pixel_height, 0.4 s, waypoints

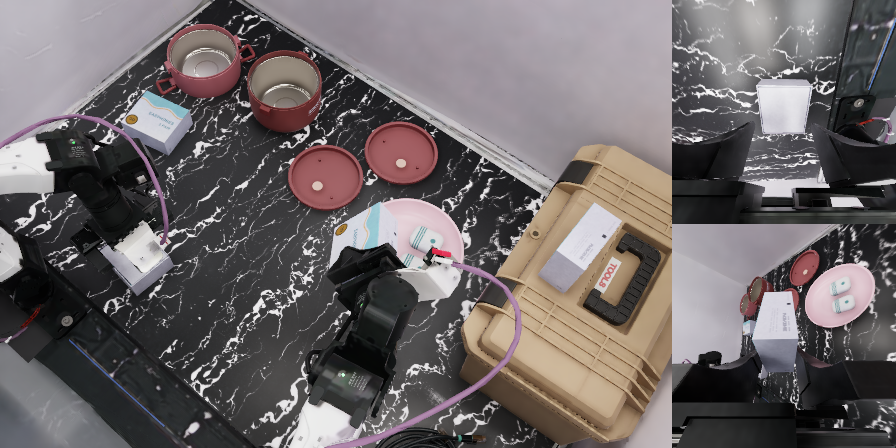R 61 880 386, 12 41 90, 64 67 -39, 46. L -326 1051 495, 22 95 -23, -71 -1 -71, 91. Camera 1131, 3 89 45, 100 -3 0

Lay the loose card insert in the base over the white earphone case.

R333276197498490528494 L120208141500499499501
